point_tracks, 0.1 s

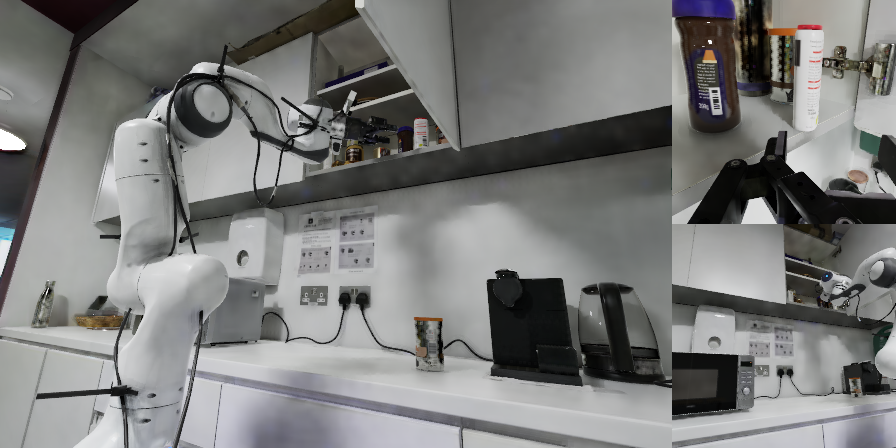R 187 -295 1082, 98 10 19, 21 -25 -95, 72. Camera 131, 4 -96 27
0: (357.4, 129.7, 1.060)
1: (387.3, 142.0, 1.126)
2: (397.6, 128.0, 1.039)

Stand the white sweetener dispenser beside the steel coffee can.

0: (363.0, 118.1, 1.100)
1: (392.2, 130.0, 1.164)
2: (401.8, 115.1, 1.075)
